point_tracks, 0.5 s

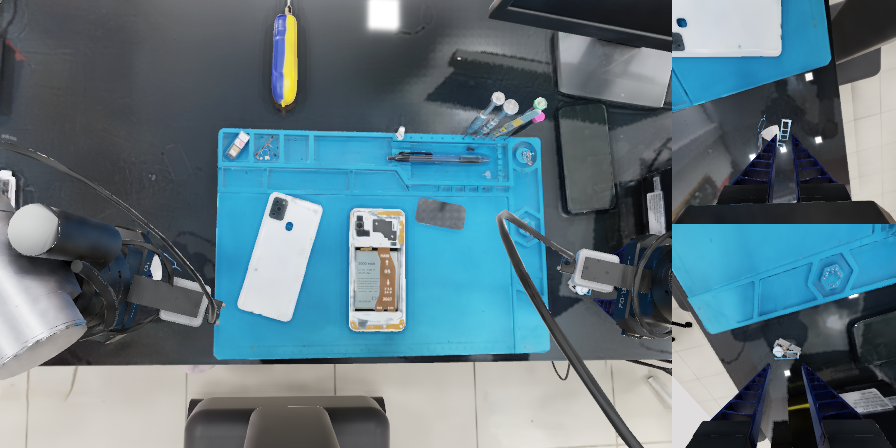R 363 81 706, -14 10 99, 23 -96 13, 46. L -235 77 637, 5 15 99, -25 96 -14, 23. Camera 693, 11 -10 -99
0: (670.4, 284.8, 0.588)
1: (598.1, 307.1, 0.702)
2: (606.2, 259.6, 0.711)
10: (95.6, 282.2, 0.519)
11: (139.9, 303.5, 0.634)
12: (150.4, 269.6, 0.640)

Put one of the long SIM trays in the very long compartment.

0: (670.7, 284.7, 0.588)
1: (598.6, 306.8, 0.702)
2: (606.5, 259.6, 0.710)
10: (105.7, 285.1, 0.519)
11: (141.0, 304.9, 0.634)
12: (156.4, 272.5, 0.640)
